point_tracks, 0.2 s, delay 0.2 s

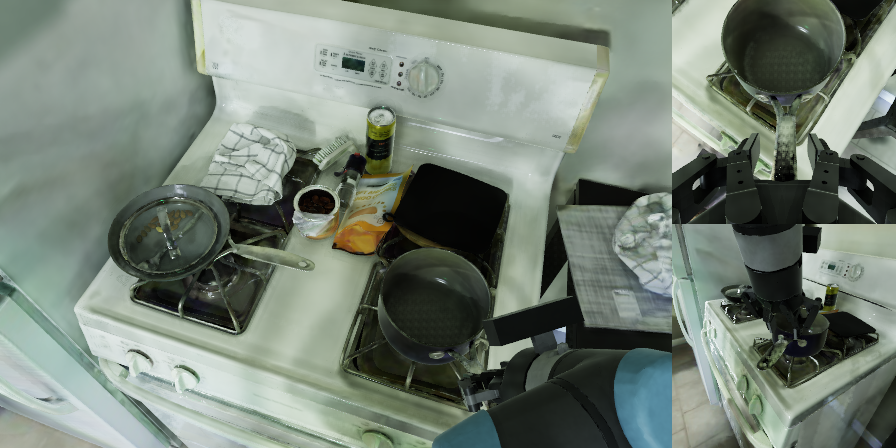R 192 188 614, -12 22 97, 96 -23 18, 44. Camera 778, 0 -60 -80
0: (542.8, 385.5, 0.498)
1: (468.2, 384.0, 0.608)
2: (514.7, 369.2, 0.619)

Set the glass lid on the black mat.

0: (500.5, 301.7, 0.539)
1: (433.7, 325.2, 0.642)
2: (476.7, 312.6, 0.659)
